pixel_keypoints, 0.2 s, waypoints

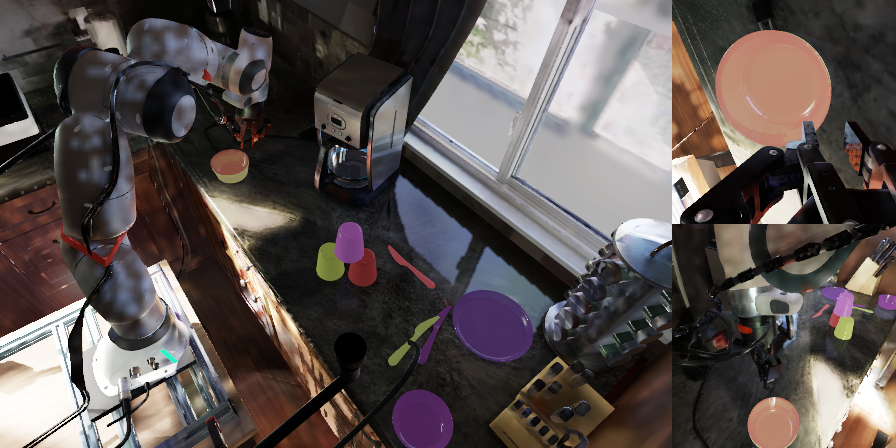R -275 -248 1258, -23 66 71, 94 -4 35, 27. Camera 915, 0 -65 -76

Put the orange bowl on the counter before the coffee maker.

R417329512408379513420379509
